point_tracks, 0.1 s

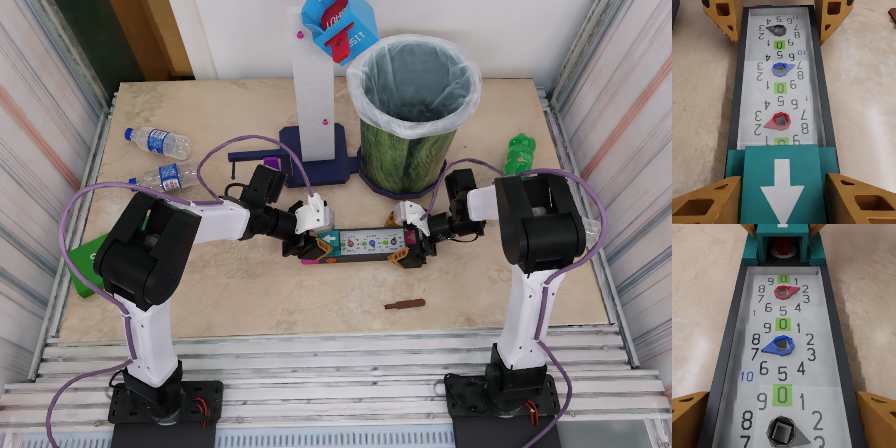R 118 38 1062, -87 27 41, -4 -87 49, 68. L -21 32 1037, 79 27 55, 4 87 -49, 36. Camera 967, -1 -49 -87
0: (445.0, 226.7, 1.013)
1: (393.1, 260.4, 1.041)
2: (389.3, 223.9, 1.084)
10: (277.0, 223.8, 0.970)
11: (326.5, 251.4, 1.023)
12: (325.6, 227.7, 1.051)

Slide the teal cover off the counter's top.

0: (445.1, 226.7, 1.013)
1: (392.3, 251.6, 1.051)
2: (390.3, 232.2, 1.074)
10: (274.0, 223.7, 0.971)
11: (323.2, 250.3, 1.027)
12: (321.9, 227.9, 1.053)
